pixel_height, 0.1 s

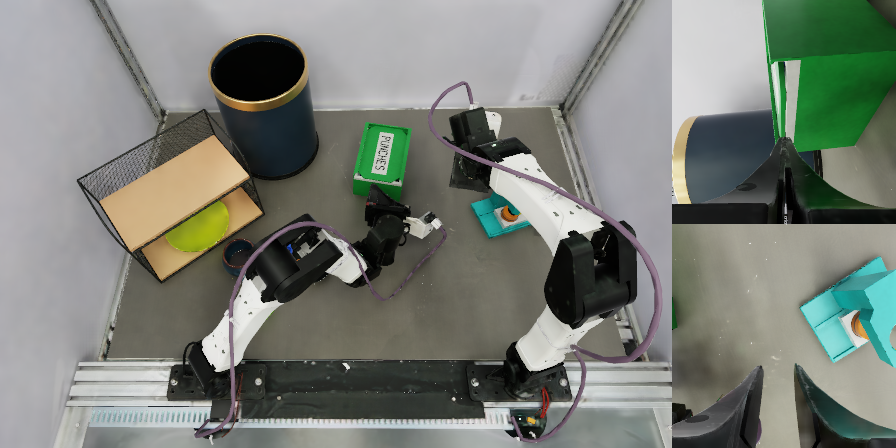R 263 814 553, 20 80 56, 97 -6 -25, 26. L 70 883 582, 19 11 97, -2 99 -11, 0. Camera 965, -3 87 48, 100 3 0

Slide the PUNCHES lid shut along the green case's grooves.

R452168152510501499501 L377189079499500500500
